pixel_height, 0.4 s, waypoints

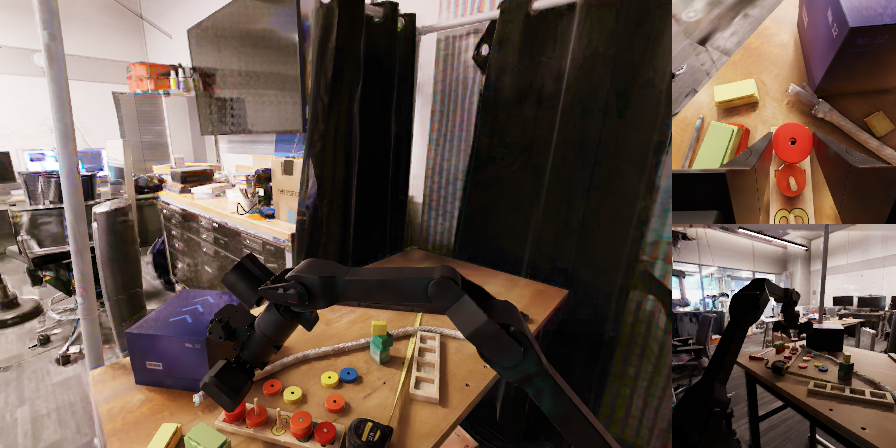R -179 394 470, -57 80 16, 27 0 96, 34. Camera 480, 0 25 97, 100 1 0

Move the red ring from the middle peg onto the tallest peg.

R234381082500500500497
